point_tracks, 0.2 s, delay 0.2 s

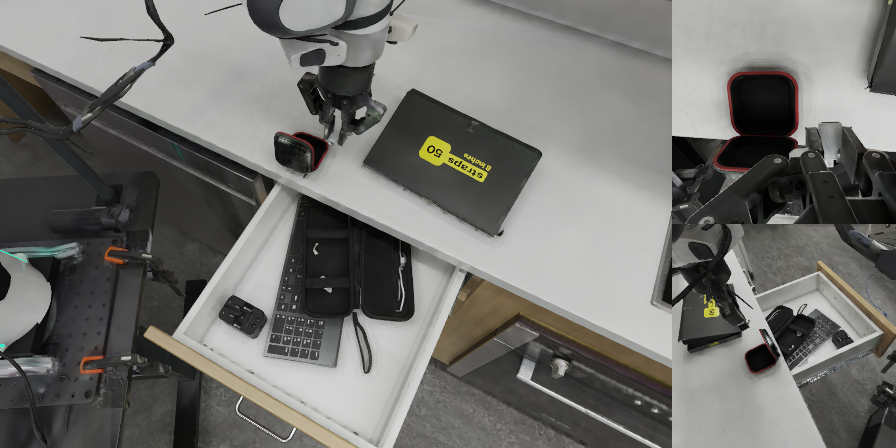R 0 -145 693, -10 48 87, 89 44 -13, 16. Camera 658, -1 -44 -90
0: (345.3, 74.1, 0.588)
1: (326.1, 128.2, 0.696)
2: (346.4, 137.5, 0.691)

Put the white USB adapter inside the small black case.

0: (332.0, 70.4, 0.620)
1: (318.6, 127.0, 0.723)
2: (329.2, 132.2, 0.720)
